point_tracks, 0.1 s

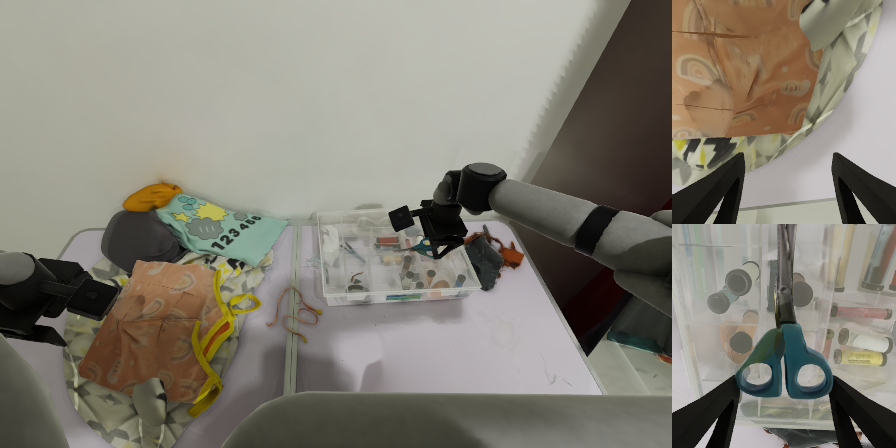R 216 47 731, -1 71 70, -11 -70 70, 57. L -398 150 500, -1 69 73, -14 72 -68, 55. Base. Camera 665, 1 -70 -72
0: (447.1, 204.3, 0.647)
1: (439.6, 258.7, 0.704)
2: (428.4, 232.7, 0.758)
10: (16.2, 277.8, 0.413)
11: (53.4, 347.6, 0.474)
12: (87.6, 301.4, 0.525)
base: (0.000, 0.000, 0.000)

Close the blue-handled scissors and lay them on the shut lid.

0: (438.3, 200.8, 0.664)
1: (429.0, 247.3, 0.736)
2: (424.3, 235.5, 0.761)
10: (16.0, 277.7, 0.413)
11: (53.0, 347.8, 0.474)
12: (87.7, 301.0, 0.526)
